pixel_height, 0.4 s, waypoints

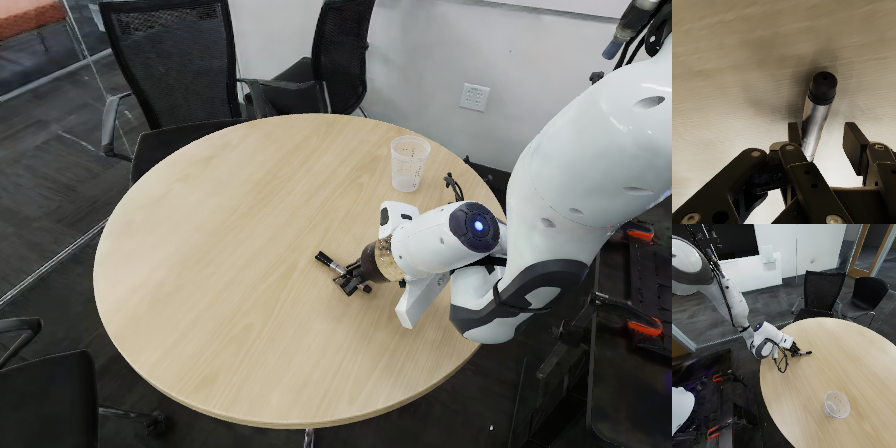R 14 641 497, -47 79 39, -64 0 -77, 37. Camera 658, -1 71 71, 100 1 0

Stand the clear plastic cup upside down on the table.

R347275019500501500499
